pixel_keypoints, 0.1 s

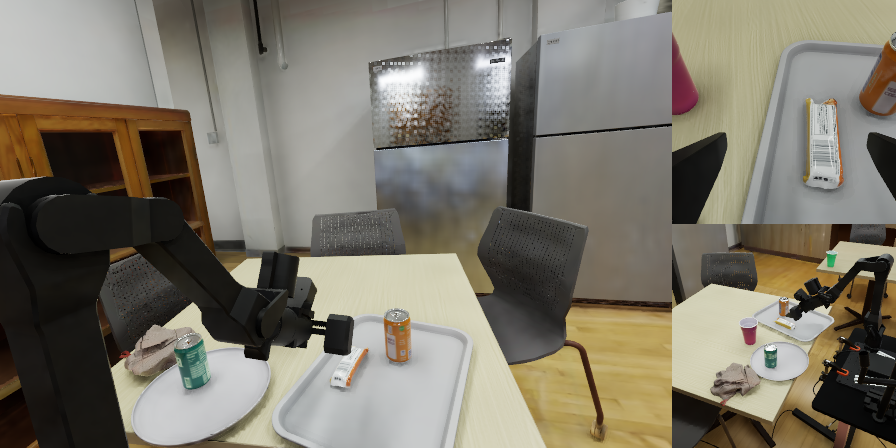R -40 206 627, 32 35 88, 94 1 -34, 86. Camera 479, -10 -97 -24

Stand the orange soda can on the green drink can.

R486645537488645534540661513
